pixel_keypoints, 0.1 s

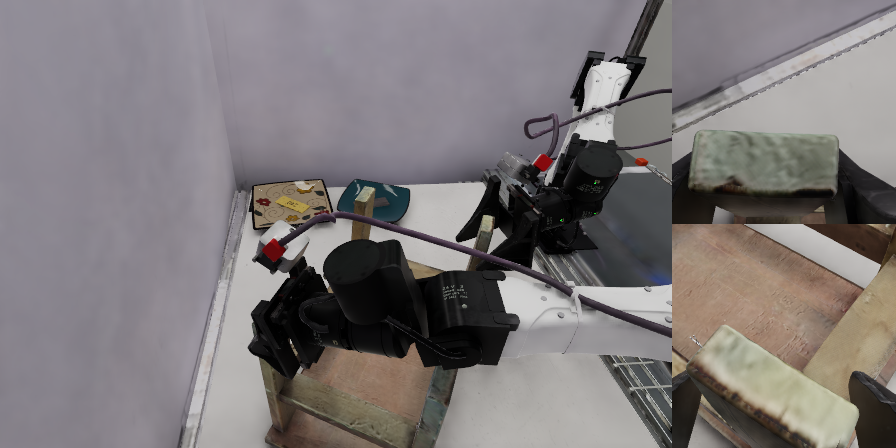R 223 40 644, -96 29 0, -18 -61 77, 71. L -89 136 505, -86 2 51, 41 -57 71, 48. Camera 644, 0 -79 -61

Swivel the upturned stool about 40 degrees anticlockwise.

R699496518652561502620506504 L517676488435651445425675503
